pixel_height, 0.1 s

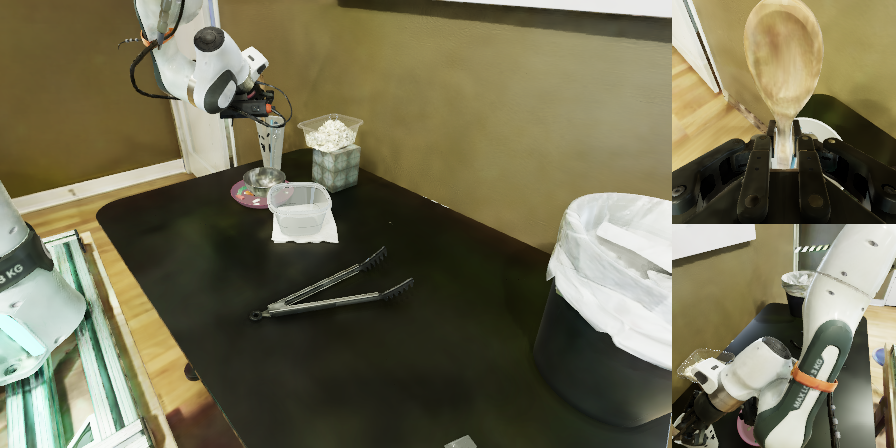R -226 294 1088, 14 63 76, 99 -11 -9, 20. Camera 500, 3 56 83, 100 -6 0

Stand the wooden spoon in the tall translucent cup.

R262109203502501497525
